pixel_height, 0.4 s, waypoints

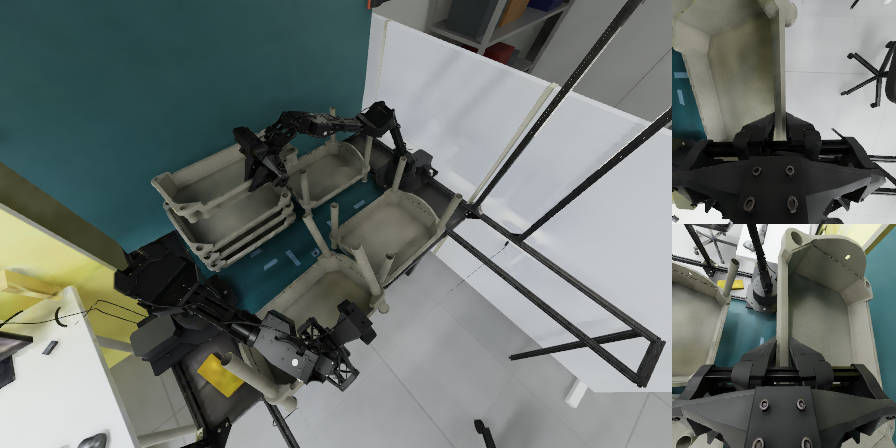R -238 516 474, -61 67 -42, -70 -20 69, 11. L -1 671 94, 22 94 25, 66 4 -75, 15. Camera 867, 0 83 56, 100 0 0

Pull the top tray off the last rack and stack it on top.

R243196304516506507489 L329334141516502521485
